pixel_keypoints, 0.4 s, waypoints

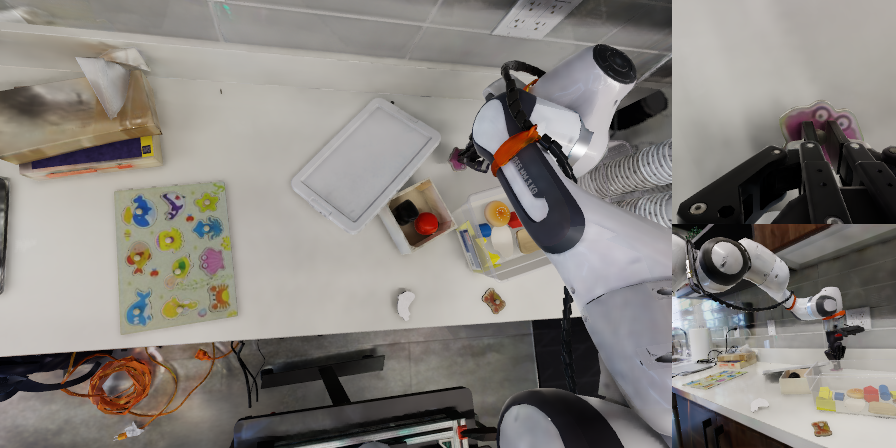R 309 -162 732, -16 14 98, -21 96 -17, 12. Camera 700, 17 -16 -97

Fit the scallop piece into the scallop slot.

R643370318610402349606413350
